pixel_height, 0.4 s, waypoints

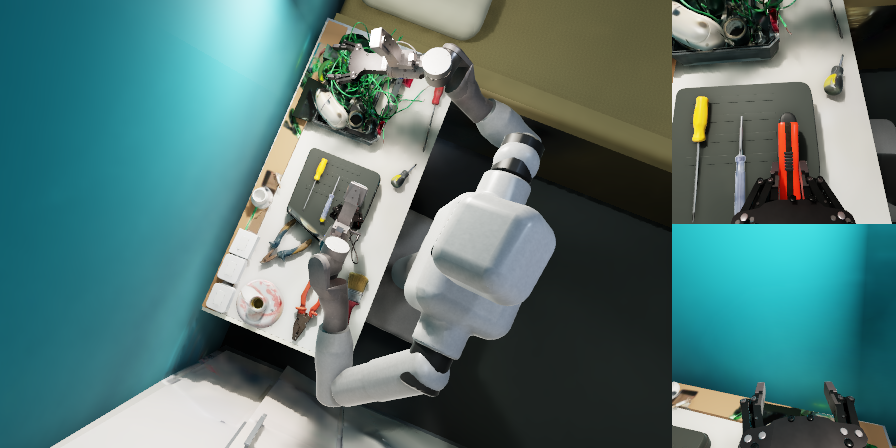R -3 1145 548, -95 28 17, 17 -3 98, 70. L 42 1307 200, 24 80 55, 92 0 -40, 23. Camera 1397, 0 99 12, 100 0 0

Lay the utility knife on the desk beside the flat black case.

R335062252500500500499 L380239072499528500477
